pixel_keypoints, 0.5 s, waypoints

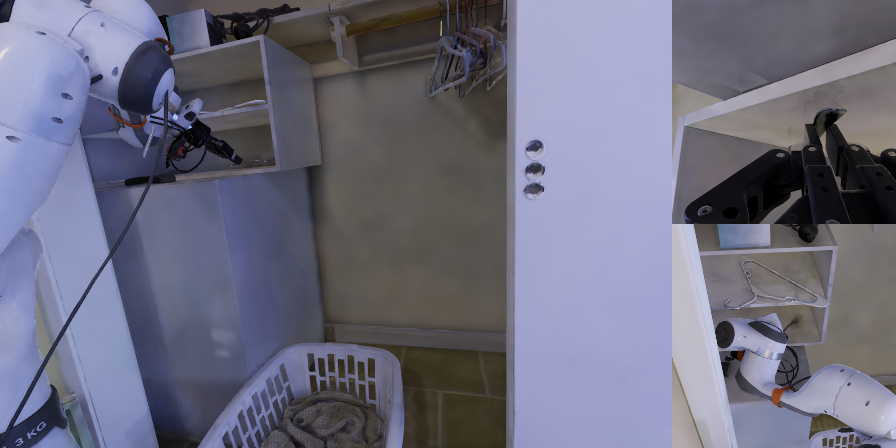R -318 -205 1052, 68 45 58, -59 -13 80, 12. Camera 835, -10 -97 -20

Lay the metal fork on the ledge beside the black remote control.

R365363493401398496399398488
